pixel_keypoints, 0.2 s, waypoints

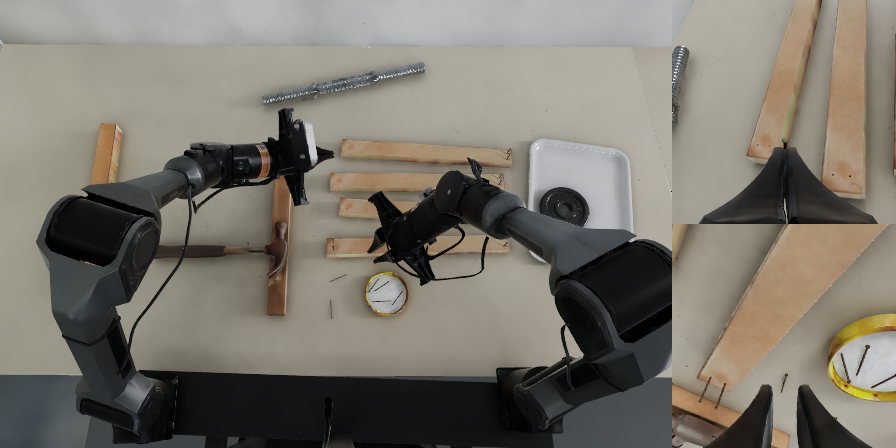R 75 50 818, -45 40 80, 52 85 -13, 14. L -20 -125 851, 74 -15 65, 16 99 4, 0. Camera 851, 0 -34 -94

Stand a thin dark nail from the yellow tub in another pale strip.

R568508516523540510534569504 L425390536484395521482384524
